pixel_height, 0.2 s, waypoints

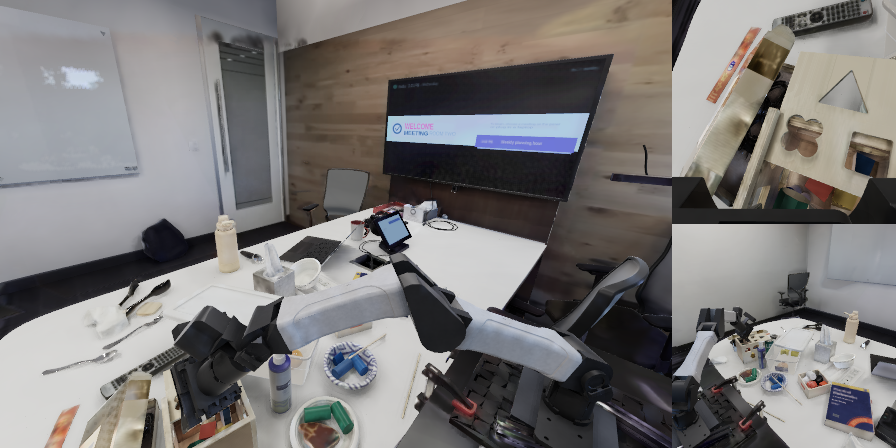R -235 503 339, -65 74 18, 56 30 78, 40. Camera 648, 1 34 94, 100 -3 0

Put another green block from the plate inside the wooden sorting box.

R189393211500500507501
